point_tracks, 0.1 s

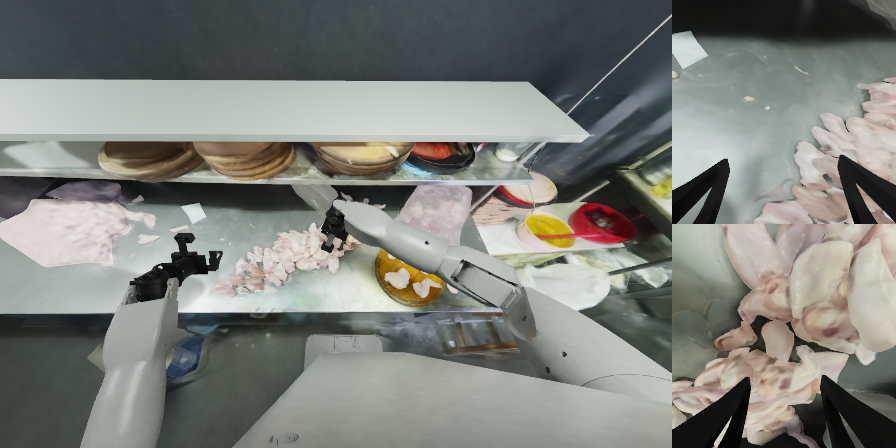R -1 47 796, -4 43 90, -93 -36 13, 57. L -464 109 679, -1 -24 97, 100 0 1, 89. Base. Head 0 58. Camera 822, 1 -52 -85
0: (337.1, 222.9, 0.687)
1: (344.2, 238.5, 0.791)
2: (327.3, 231.9, 0.800)
10: (181.6, 269.8, 0.563)
11: (222.9, 254.1, 0.680)
12: (192.4, 254.1, 0.679)
base: (0.000, 0.000, 0.000)
head: (0.000, 1.018)

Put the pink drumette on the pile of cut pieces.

0: (335.7, 223.2, 0.691)
1: (344.5, 238.4, 0.793)
2: (327.1, 233.3, 0.804)
10: (181.7, 269.8, 0.563)
11: (222.9, 254.1, 0.680)
12: (192.4, 254.0, 0.679)
head: (0.000, 1.019)
